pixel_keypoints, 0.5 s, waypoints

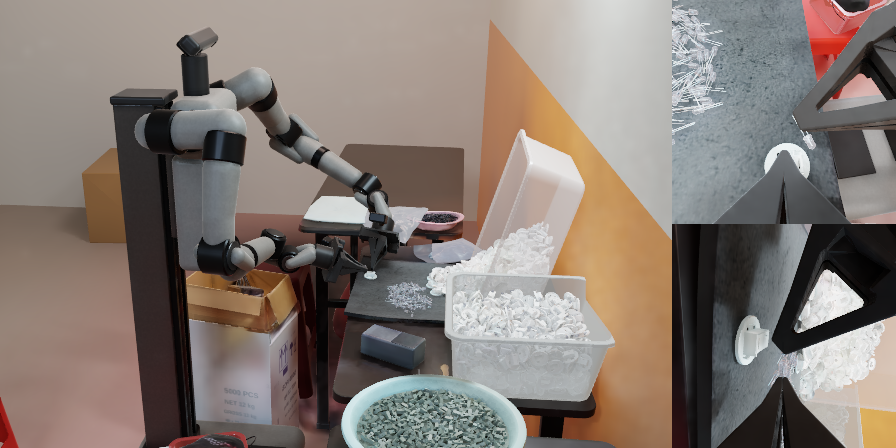R 68 112 1981, 93 27 23, 33 -90 -28, 0. L 94 106 2010, -25 84 -48, -96 -16 22, 0. Camera 830, 0 -94 -34

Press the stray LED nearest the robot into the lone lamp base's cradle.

R481545501524570501527560501 L547503498533561497540562497
